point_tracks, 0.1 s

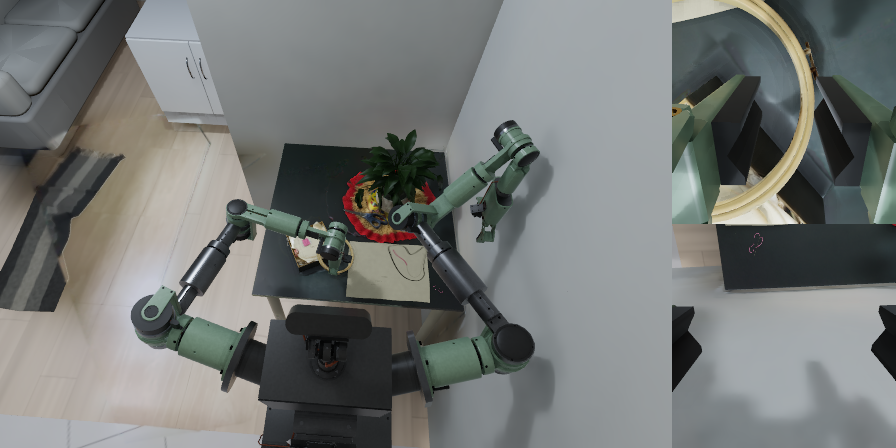R 438 14 1139, -1 51 86, 10 -85 51, 75. L -1 157 1398, -2 43 90, -24 87 -42, 27. Camera 1360, 1 -51 -86
0: (492.6, 206.9, 1.036)
1: (479.7, 242.1, 1.115)
2: (476.6, 215.5, 1.164)
10: (336.5, 254.1, 1.290)
11: (334.2, 271.1, 1.389)
12: (337.2, 259.7, 1.408)

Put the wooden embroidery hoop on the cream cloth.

10: (334.0, 255.2, 1.297)
11: (331.3, 272.8, 1.394)
12: (334.8, 261.4, 1.415)
